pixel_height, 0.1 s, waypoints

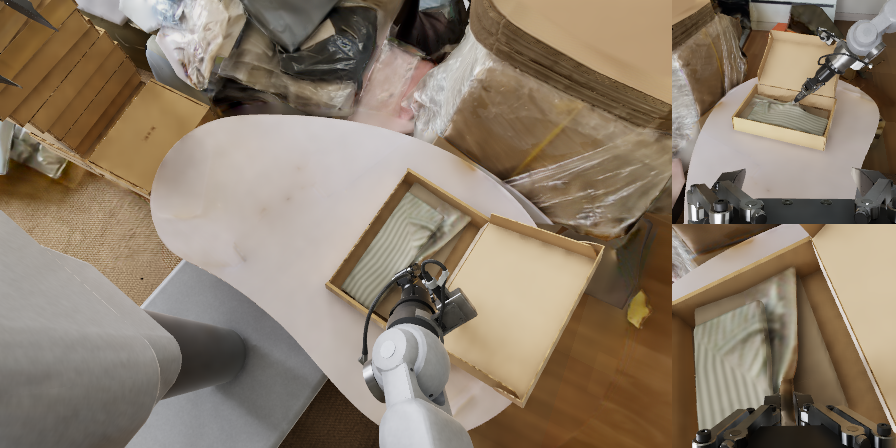R 158 786 157, 21 78 58, 63 35 -69, 10. L -376 427 352, 78 57 -25, -30 -2 -96, 88. Camera 850, 0 96 30, 100 0 0

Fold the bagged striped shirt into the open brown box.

R419268052491501495490 L035056422500500500500
